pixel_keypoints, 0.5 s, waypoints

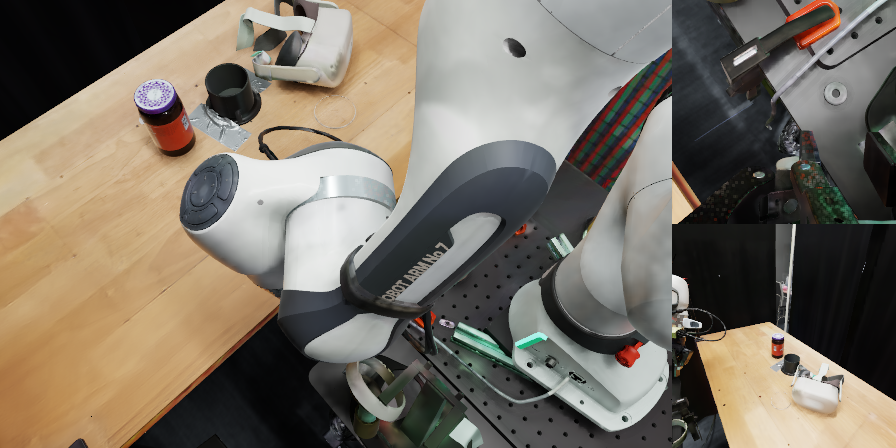R 28 112 700, 40 40 83, 16 86 -49, 31. Camera 770, 0 -45 -89

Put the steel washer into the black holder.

R538619576550632569552680577
